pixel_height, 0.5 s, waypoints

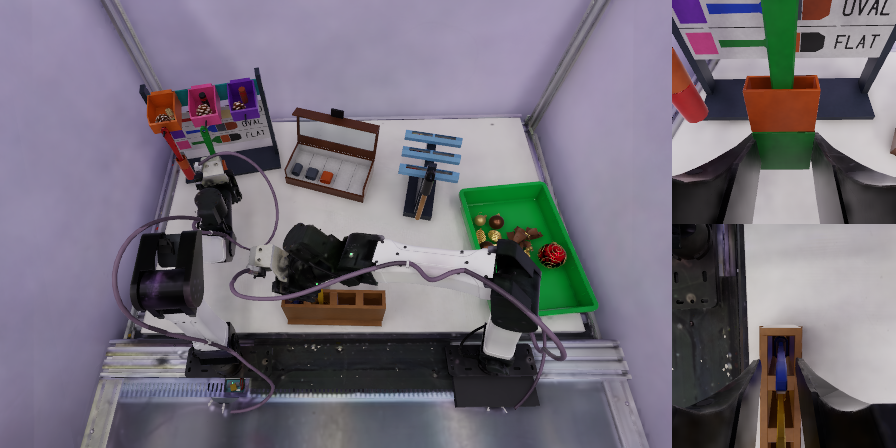R -120 802 281, -70 71 0, 0 0 100, 28. L -322 827 601, -19 9 98, 98 0 19, 39. Camera 973, -2 88 48, 100 3 0

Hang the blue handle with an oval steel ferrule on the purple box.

R289289175500502501502 L223178141499501499461
